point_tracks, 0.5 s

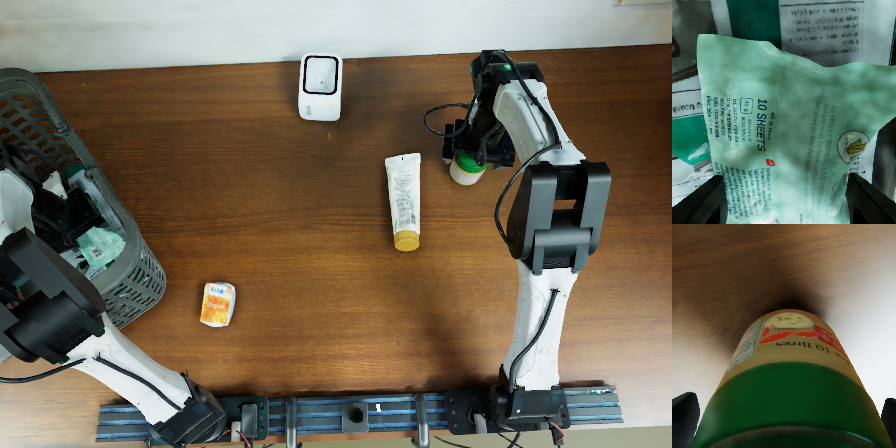R 268 -126 946, 2 36 93, 99 10 -6, 88. L -462 16 895, 6 29 96, 80 -59 13, 60. Camera 906, -2 -35 -94
0: (488.0, 127.3, 0.834)
1: (443.8, 158.0, 0.949)
2: (498.6, 163.1, 0.943)
10: (49.4, 212.4, 0.780)
11: (108.0, 220.0, 0.900)
12: (71.1, 245.1, 0.890)

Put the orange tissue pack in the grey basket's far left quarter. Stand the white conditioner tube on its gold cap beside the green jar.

0: (489.0, 124.9, 0.828)
1: (444.0, 156.0, 0.943)
2: (499.8, 161.2, 0.936)
10: (48.9, 210.0, 0.775)
11: (112.7, 214.2, 0.897)
12: (65.1, 246.5, 0.883)
